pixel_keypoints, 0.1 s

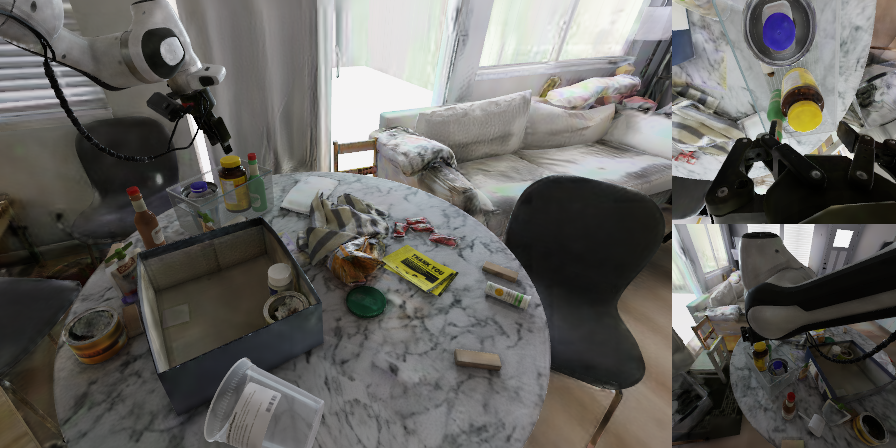R -312 -208 898, 19 70 69, -67 -42 61, 80. Camera 551, 0 -82 -57

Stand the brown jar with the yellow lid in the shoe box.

R374342534403409532385391534
